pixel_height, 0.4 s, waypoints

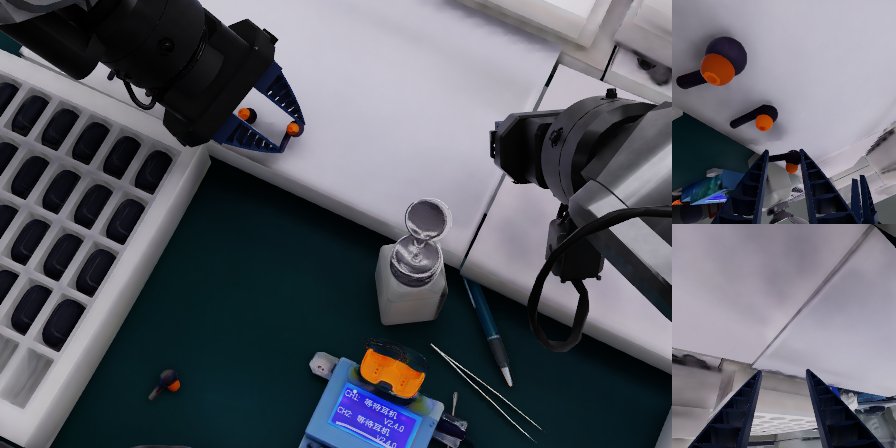R 180 747 353, -7 85 52, -99 -3 -10, 44. L -49 787 365, 56 82 -13, 63 -32 70, 30. Camera 861, 0 95 33, 100 0 0

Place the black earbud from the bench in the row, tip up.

R535125114500500500501 L285134065500500501515
